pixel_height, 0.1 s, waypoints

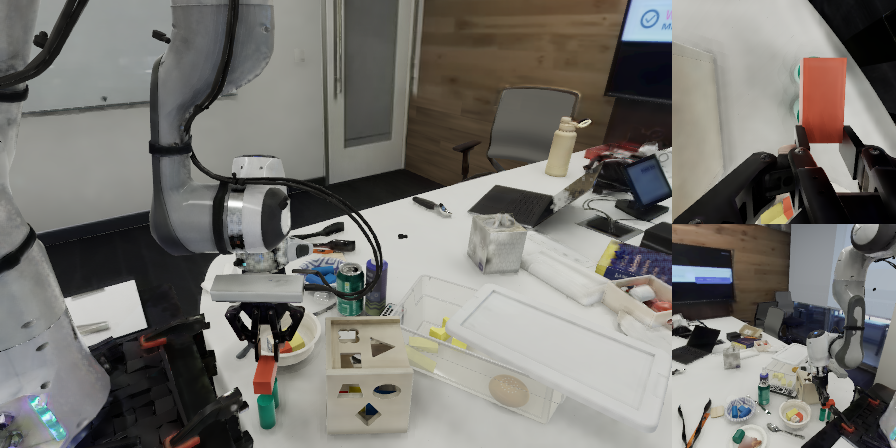R -123 522 546, 0 98 -20, -100 0 2, 29. Camera 636, 0 44 90, 100 1 0

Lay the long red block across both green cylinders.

R268358107499500500472
